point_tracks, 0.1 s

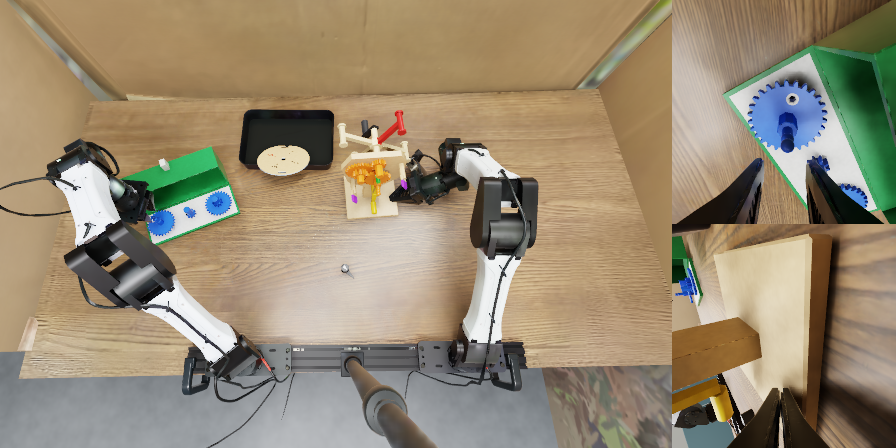R 158 -71 943, -82 28 49, 56 26 78, 0. L -468 -24 858, 2 33 94, 10 -94 33, 27. Camera 893, -1 -33 -94
0: (435.8, 183.0, 0.884)
1: (392.0, 196.8, 0.936)
2: (395.1, 199.2, 0.951)
10: (118.4, 194.6, 0.745)
11: (150.6, 205.7, 0.865)
12: (145.5, 223.2, 0.850)

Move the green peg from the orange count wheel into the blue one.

0: (436.9, 186.2, 0.899)
1: (395.6, 201.8, 0.959)
2: (399.2, 203.9, 0.974)
10: (118.4, 194.6, 0.745)
11: (150.6, 205.5, 0.866)
12: (145.4, 223.4, 0.850)
